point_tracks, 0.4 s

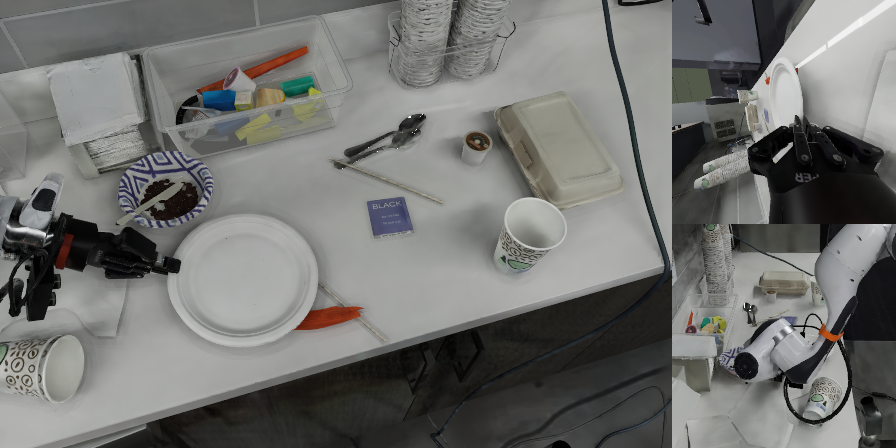R -247 64 847, 88 27 40, -48 45 75, 9. Camera 804, 2 -52 -85
0: (86.2, 246.8, 0.800)
1: (173.3, 263.0, 0.837)
2: (168.4, 270.6, 0.858)

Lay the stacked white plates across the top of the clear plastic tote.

0: (81.7, 243.1, 0.794)
1: (169.2, 260.0, 0.830)
2: (166.4, 265.4, 0.845)
